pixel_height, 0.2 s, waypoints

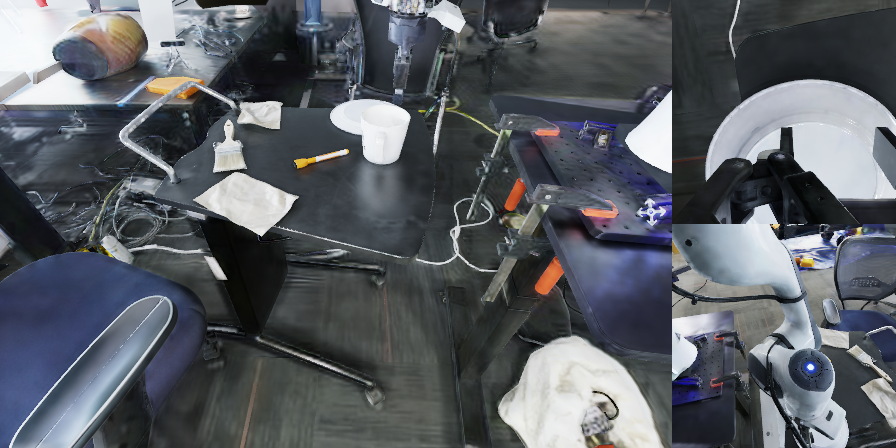R 143 312 750, 0 100 0, -18 0 -98, 56. Camera 377, 0 70 72, 100 1 0

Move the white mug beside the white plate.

R399099054500499499499
